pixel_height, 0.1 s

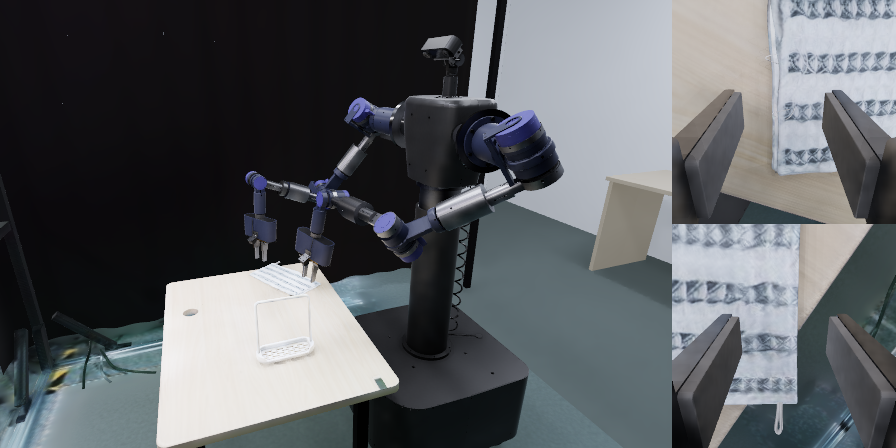R -310 699 1522, -4 100 -6, -79 0 61, 37. L -101 698 1346, -17 98 6, -74 -17 65, 36. Camera 763, 0 34 94, 100 0 0

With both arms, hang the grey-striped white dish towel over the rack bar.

R262262037506498496499 L309282040505501495501
